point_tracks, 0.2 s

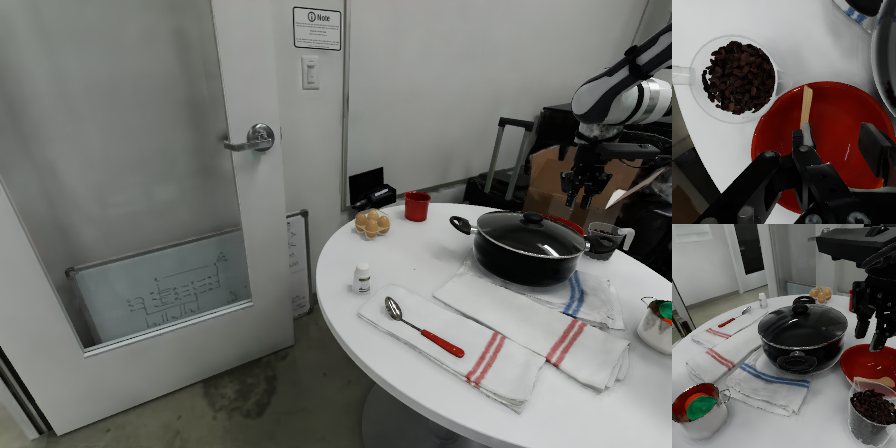R 662 -52 896, -3 94 33, -99 0 -10, 35. Camera 500, 1 -89 -46
0: (589.4, 161.2, 0.857)
1: (586.1, 205.2, 0.899)
2: (567.6, 205.1, 0.893)

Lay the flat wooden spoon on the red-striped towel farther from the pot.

0: (579.4, 172.7, 0.896)
1: (577.7, 214.5, 0.936)
2: (560.0, 214.7, 0.931)
